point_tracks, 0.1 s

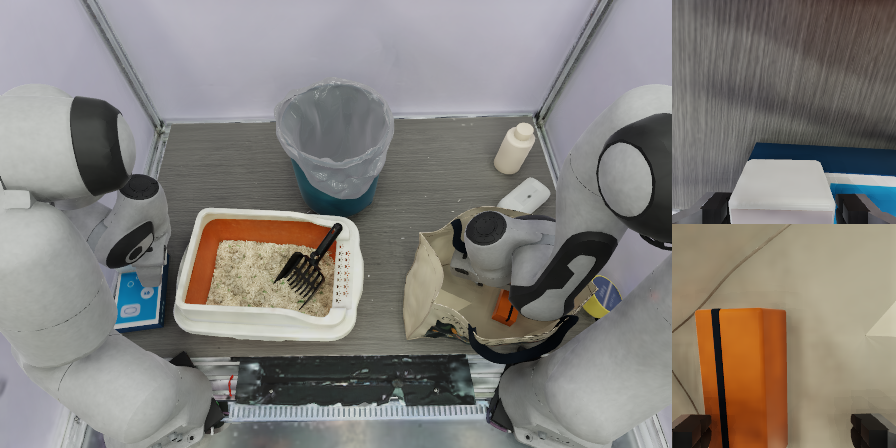R 375 144 959, 39 48 78, -82 -20 54, 78. L -438 78 1015, -24 53 81, 18 85 -49, 56. Camera 956, -3 -50 -86
0: (495.0, 265.5, 0.865)
1: (522.9, 293.0, 0.933)
2: (478.7, 281.1, 0.985)
10: (149.3, 230.8, 0.918)
11: (154.7, 270.3, 0.997)
12: (155.7, 242.5, 1.034)

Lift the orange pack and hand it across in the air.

0: (495.1, 264.7, 0.874)
1: (520.7, 292.0, 0.945)
2: (476.0, 283.1, 0.991)
10: (149.4, 230.8, 0.918)
11: (154.7, 270.4, 0.996)
12: (155.7, 242.5, 1.034)
